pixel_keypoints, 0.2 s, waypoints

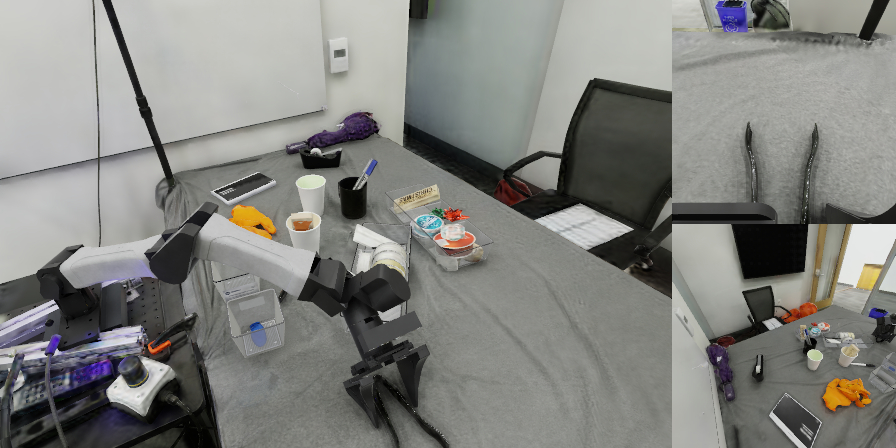R 96 308 622, 40 85 -36, -90 27 -35, 73. Camera 623, -6 -82 -56

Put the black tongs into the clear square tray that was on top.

R528673500582757501532796499
